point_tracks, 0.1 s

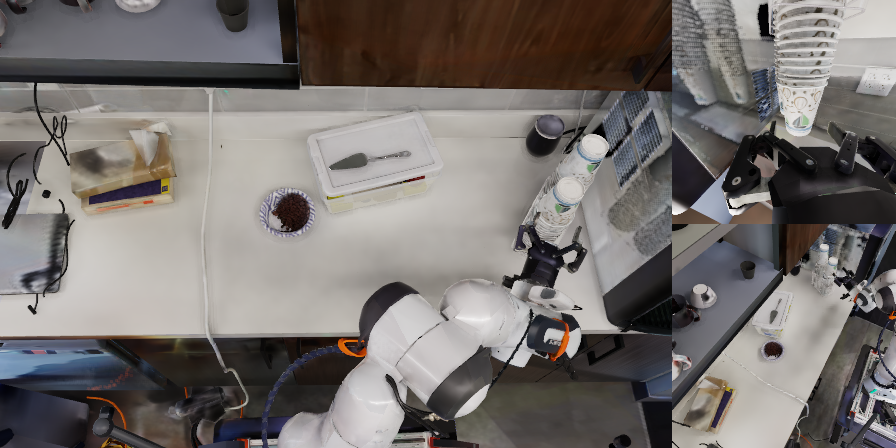R 506 -10 1269, 41 -89 20, -91 -38 18, 88. Camera 1384, 0 -45 -89
0: (541.3, 267.6, 1.246)
1: (582.7, 228.8, 1.260)
2: (536.1, 210.8, 1.279)

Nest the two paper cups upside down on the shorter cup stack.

0: (537.8, 277.3, 1.212)
1: (580.2, 236.5, 1.224)
2: (531.9, 218.4, 1.244)
